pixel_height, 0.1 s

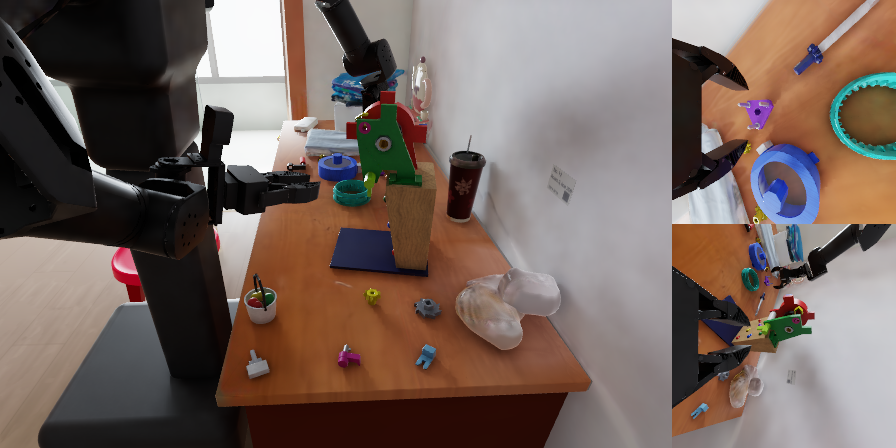R -50 302 641, 82 21 54, 55 -1 -83, 34. L 143 486 1255, 14 96 23, -86 0 51, 83. Camera 552, 0 51 86, 100 1 0

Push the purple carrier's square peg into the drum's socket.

R309186250500500500501 L380162046500500500501
